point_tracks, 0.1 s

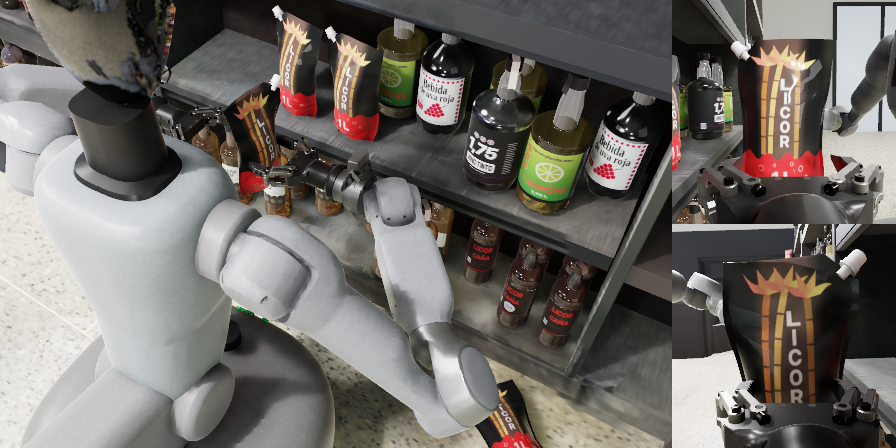R -151 -144 1283, -85 -37 37, 53 -61 59, 82. L -217 -163 1317, 86 38 -35, -52 63 -58, 96. Camera 1427, 0 -68 -73
0: (310.1, 170.9, 1.239)
1: (242.4, 164.3, 1.253)
2: (273.8, 135.7, 1.313)
10: (180.6, 122.6, 1.359)
11: (208.7, 158.8, 1.283)
12: (244.5, 126.5, 1.351)

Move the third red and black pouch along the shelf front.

0: (309.3, 168.5, 1.234)
1: (247.5, 155.9, 1.259)
2: (266.7, 137.9, 1.295)
10: (180.5, 122.7, 1.359)
11: (208.8, 158.9, 1.283)
12: (244.5, 126.6, 1.351)
